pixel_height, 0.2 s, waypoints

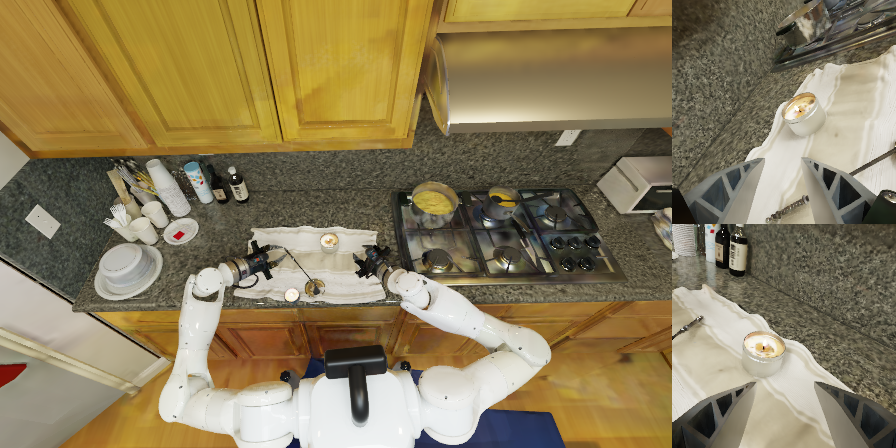R 63 951 640, -49 41 77, 77 -22 60, 40. L -225 959 646, 68 36 64, 42 52 -74, 26. Camera 1116, -2 78 63, 100 2 0

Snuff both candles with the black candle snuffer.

R358251167493496501499 L283254149503513511498
